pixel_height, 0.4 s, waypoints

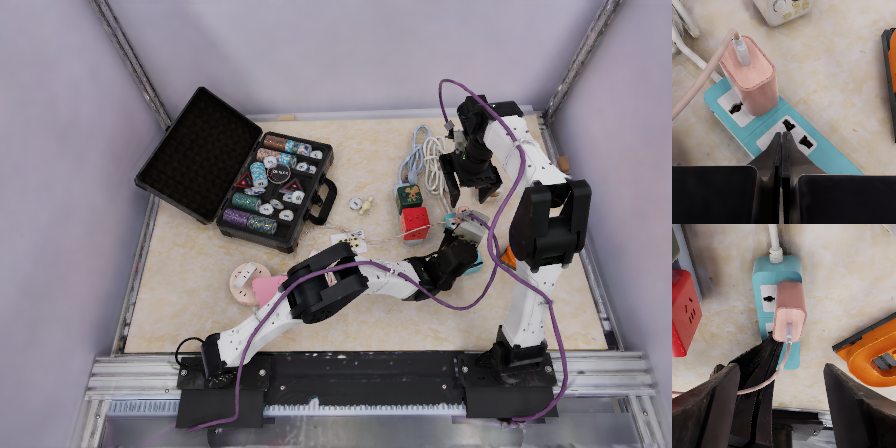R 276 850 543, -2 100 6, 99 1 17, 64. L 278 933 482, 51 29 81, 85 1 -53, 0. Camera 982, -3 87 49, 100 4 0

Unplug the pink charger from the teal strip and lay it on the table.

R467207105493497498499 L458245021496501509500
